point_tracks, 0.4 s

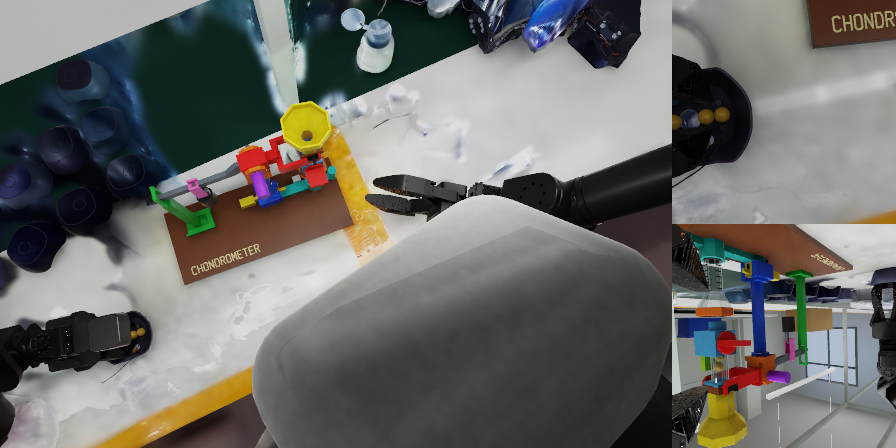R 55 -59 759, -98 -19 -4, 8 -22 -97, 84. L -384 206 828, 20 15 97, 20 96 -19, 21. Camera 873, 0 -20 -98
0: (435.9, 202.9, 0.764)
1: (363.6, 197.9, 0.810)
2: (372.9, 180.1, 0.709)
10: (81.9, 340.7, 0.712)
11: (131.8, 345.2, 0.824)
12: (129.4, 323.3, 0.832)

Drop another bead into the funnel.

0: (435.9, 203.0, 0.764)
1: (363.6, 198.0, 0.810)
2: (372.9, 180.3, 0.709)
10: (74.9, 341.7, 0.698)
11: (125.9, 340.3, 0.812)
12: (124.8, 329.3, 0.816)
